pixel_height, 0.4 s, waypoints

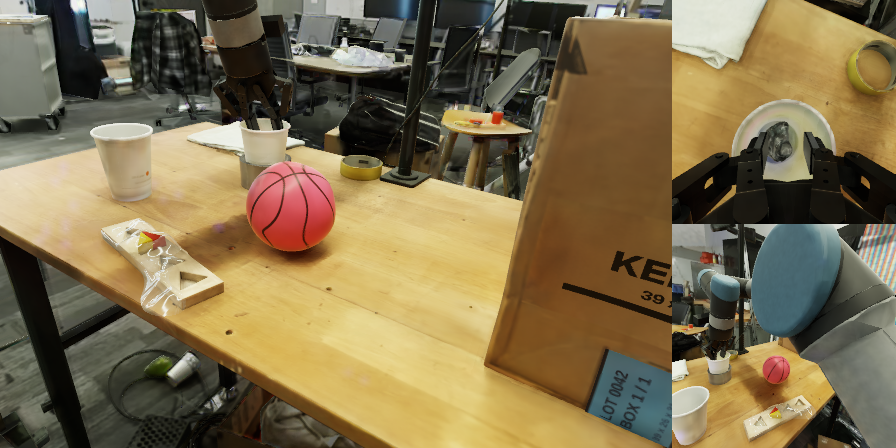R -111 206 784, 19 93 31, 97 -12 -22, 33. Camera 312, 3 44 90, 100 -6 0

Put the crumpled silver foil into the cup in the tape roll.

R265115124501501499500
